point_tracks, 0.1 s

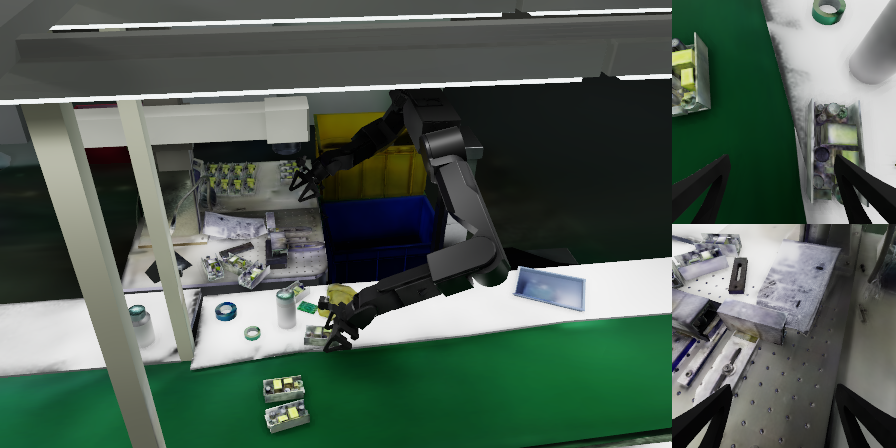R -141 -109 2122, -73 68 3, -45 -51 73, 80. L -22 311 1616, -65 62 43, 2 -56 83, 83. Camera 1210, 0 -83 -56
0: (321.1, 170.6, 2.118)
1: (302.3, 200.3, 2.085)
2: (291.3, 187.1, 2.158)
10: (357.2, 313.1, 1.564)
11: (328.6, 324.5, 1.659)
12: (327.4, 351.5, 1.574)

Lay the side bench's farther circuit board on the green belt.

0: (321.1, 170.7, 2.118)
1: (302.4, 200.3, 2.085)
2: (291.2, 187.1, 2.158)
10: (358.8, 300.2, 1.593)
11: (335.2, 312.0, 1.697)
12: (331.3, 338.1, 1.612)
